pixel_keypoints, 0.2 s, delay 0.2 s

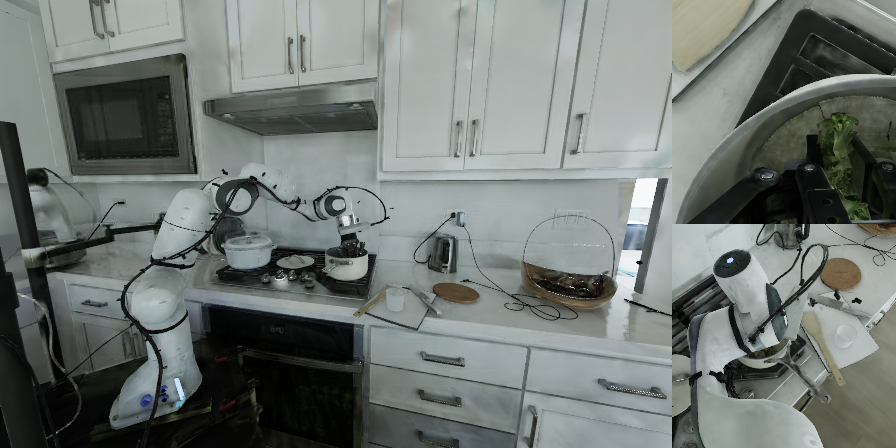R 82 176 1071, 21 98 4, -95 22 -22, 17. Camera 473, 0 -99 -17

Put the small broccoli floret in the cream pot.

R511534502520571501515573504
